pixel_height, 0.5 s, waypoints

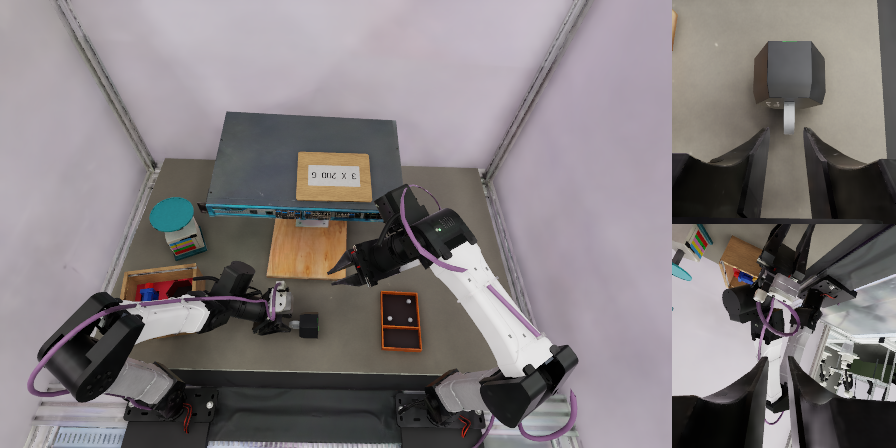R 21 656 330, -58 81 8, 36 34 -87, 18. L -99 920 334, 85 53 1, 1 -1 -100, 32. Camera 964, 2 82 57, 100 -3 0

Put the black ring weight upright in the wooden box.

R338276309500500500501 L292325032499501468501
